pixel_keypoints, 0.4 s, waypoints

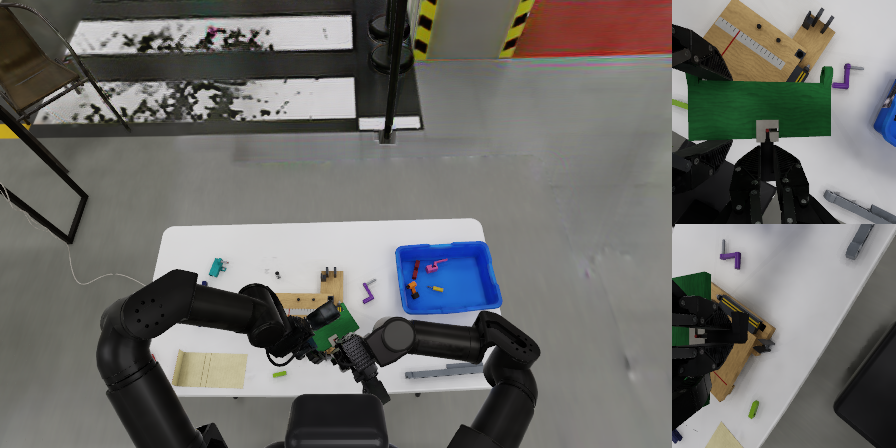R 13 349 1121, -16 24 96, -84 47 -26, 15. L -62 333 1134, 21 33 92, 54 75 -40, 67. Camera 1339, -2 -49 -87

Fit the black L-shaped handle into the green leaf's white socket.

R524682513509685501503690501 L465673500482689507474668493
